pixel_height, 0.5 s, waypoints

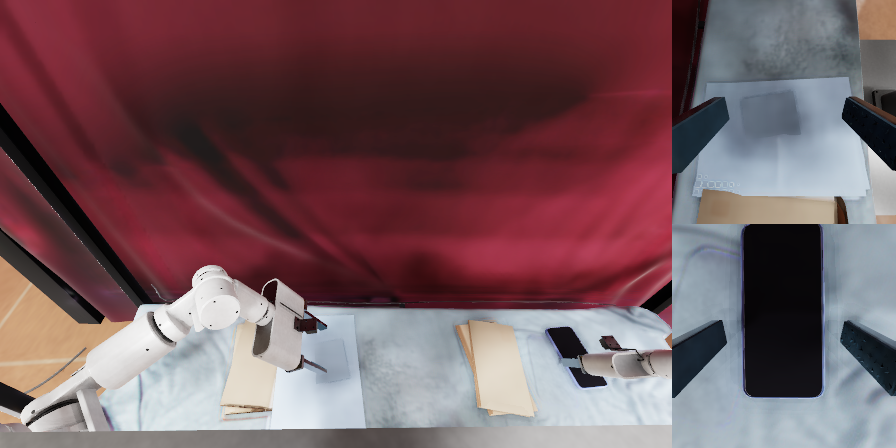R 630 829 336, -3 91 40, 100 0 7, 93. L -43 715 324, 56 83 1, 1 0 -100, 94. Base. Camera 866, -1 70 71, 100 1 0

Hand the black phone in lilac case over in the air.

R583364018500500500501 L321347151 B500500500
